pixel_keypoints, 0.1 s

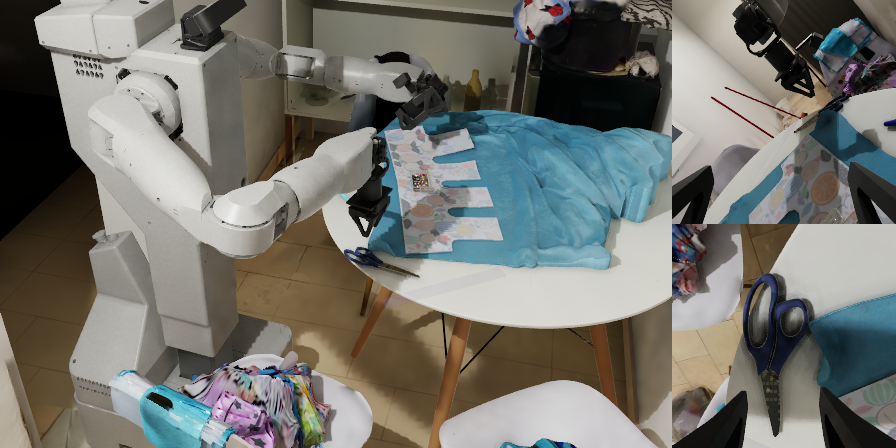R 79 8 1847, 2 83 55, 51 -48 71, 44. L 210 -281 2093, -34 53 -78, -67 45 60, 84. Camera 1140, 0 -83 -56

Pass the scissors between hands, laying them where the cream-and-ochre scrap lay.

R535452491528528490542506493 L589316500563359501593327499
